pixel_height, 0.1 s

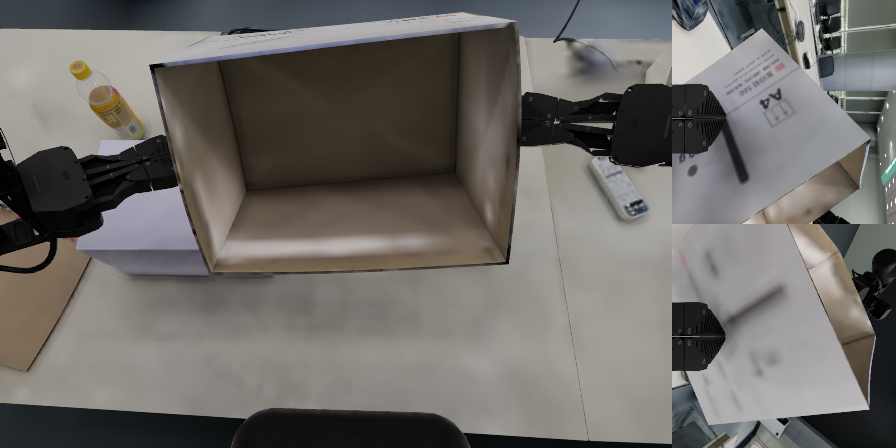R 177 462 295, -89 34 31, 12 -48 87, 0. L -184 469 260, 83 29 48, 52 -6 -85, 0. Camera 848, -3 94 34, 100 3 0

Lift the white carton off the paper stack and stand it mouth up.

R491123389500497501500 L202157381500505500500
